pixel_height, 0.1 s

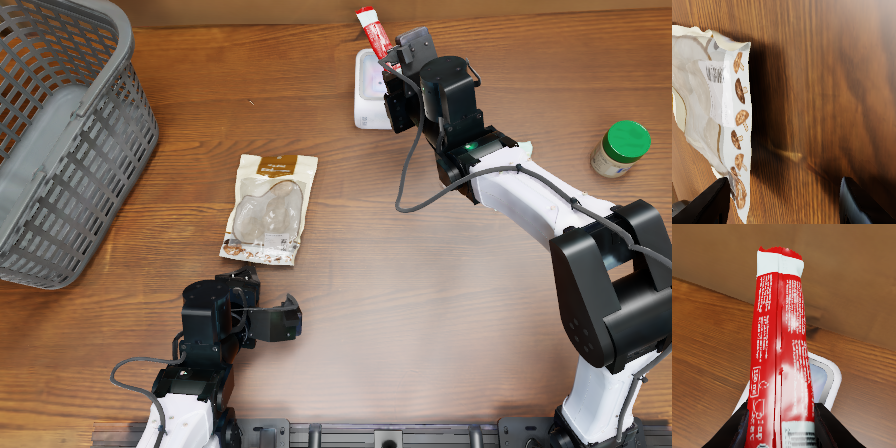R 51 739 503, -36 43 83, 91 -1 40, 30. L -186 870 208, 11 70 71, -10 71 -69, 51. Camera 915, -5 94 33, 100 5 0

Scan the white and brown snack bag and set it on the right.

R402077174499501500495 L250284043501500500501
